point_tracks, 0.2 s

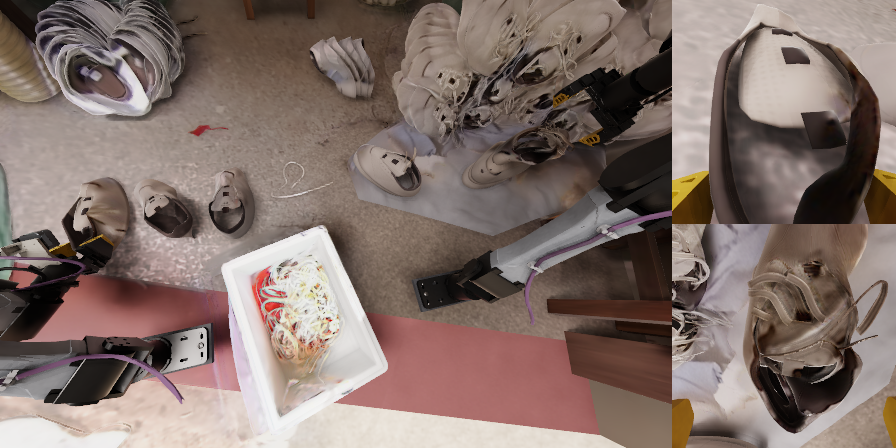R 566 -248 519, 8 6 99, 52 85 -10, 92. L -648 47 567, -17 -70 69, 98 -22 1, 70. Camera 669, 10 -31 -95
0: (638.9, 84.8, 0.400)
1: (558.8, 101.2, 0.525)
2: (588.3, 138.9, 0.514)
10: (53.5, 283.1, 0.484)
11: (104.2, 238.2, 0.567)
12: (70.0, 245.9, 0.566)

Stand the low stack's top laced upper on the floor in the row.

0: (637.4, 85.5, 0.401)
1: (557.3, 102.0, 0.526)
2: (587.1, 139.8, 0.515)
10: (55.8, 283.5, 0.488)
11: (104.6, 238.9, 0.570)
12: (72.9, 245.4, 0.569)
